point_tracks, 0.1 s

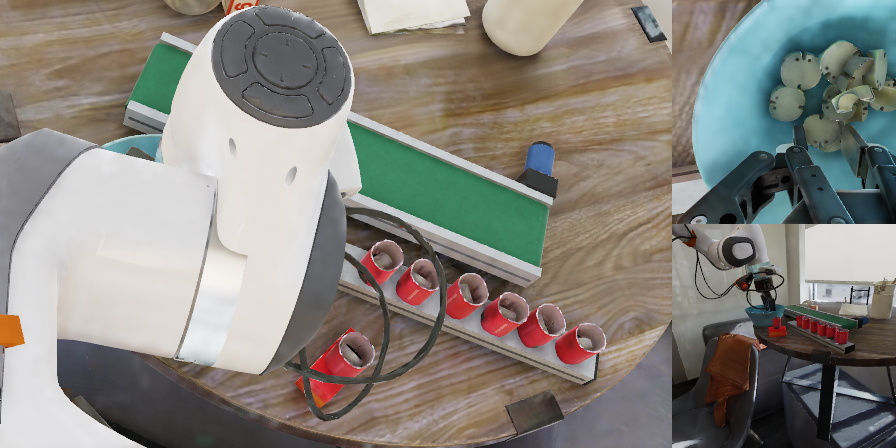R -123 12 751, -29 27 92, -84 -53 -11, 34. Camera 711, 31 -43 -85
0: (209.3, 193.9, 0.641)
1: (213.5, 255.8, 0.754)
2: (157.2, 221.3, 0.748)

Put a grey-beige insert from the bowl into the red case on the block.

0: (210.2, 194.5, 0.643)
1: (214.3, 256.1, 0.756)
2: (158.0, 221.7, 0.750)
